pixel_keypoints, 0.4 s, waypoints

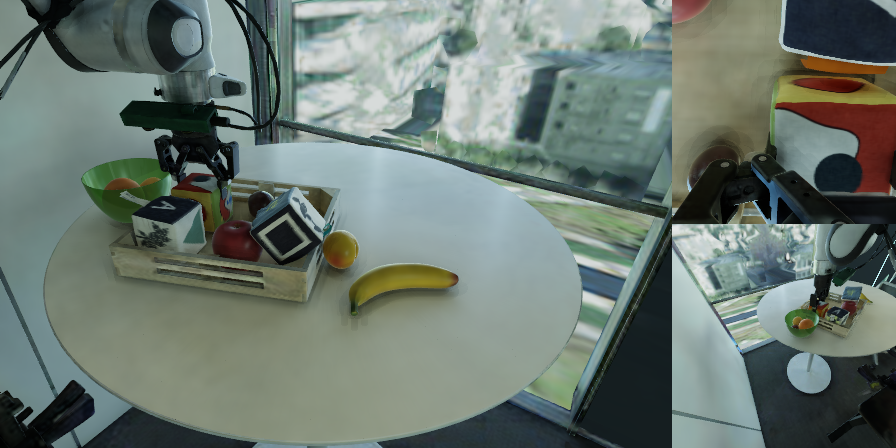R -240 -55 757, -3 88 48, -98 -12 15, 71. Camera 398, 3 -87 -50

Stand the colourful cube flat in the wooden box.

R363358505384457511358452502
